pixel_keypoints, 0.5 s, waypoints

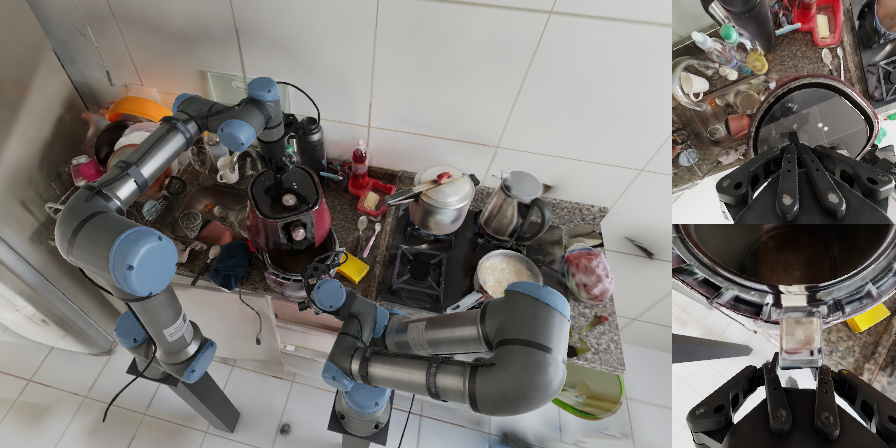R -52 241 1270, -12 24 96, 95 -25 18, 49. L -174 -140 1238, 1 60 80, 83 44 -34, 0. Camera 1227, 0 -61 -79

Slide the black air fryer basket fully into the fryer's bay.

R487613499479618502488615497
